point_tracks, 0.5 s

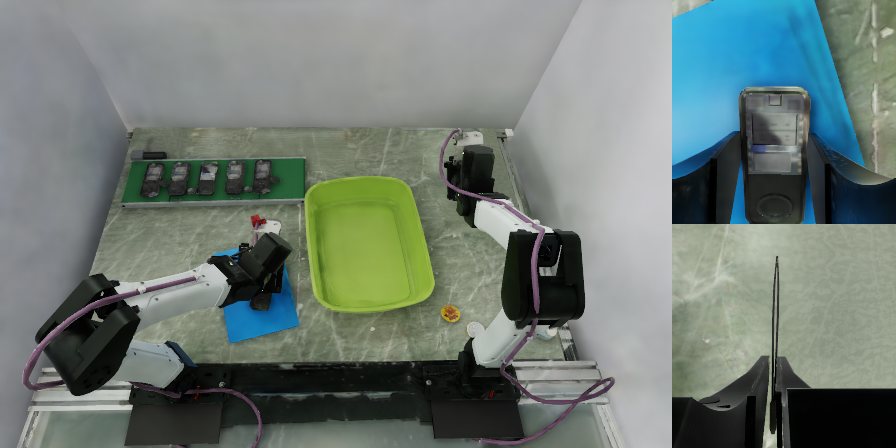R 303 -105 1048, 9 -43 90, 99 -7 -13, 5. L -168 123 984, 0 -12 99, 99 10 2, 46. Camera 942, 2 -53 -85
0: (466.5, 200.3, 0.940)
1: (452.4, 182.4, 1.049)
2: (462.7, 181.6, 1.046)
10: (254.6, 290.7, 0.865)
11: (278.4, 277.9, 0.984)
12: (250.1, 275.1, 0.983)

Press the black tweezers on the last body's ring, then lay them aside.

0: (449.4, 242.2, 0.837)
1: (433.3, 222.9, 0.951)
2: (440.5, 217.6, 0.946)
10: (254.6, 290.8, 0.864)
11: (274.9, 277.6, 0.984)
12: (253.6, 275.5, 0.983)
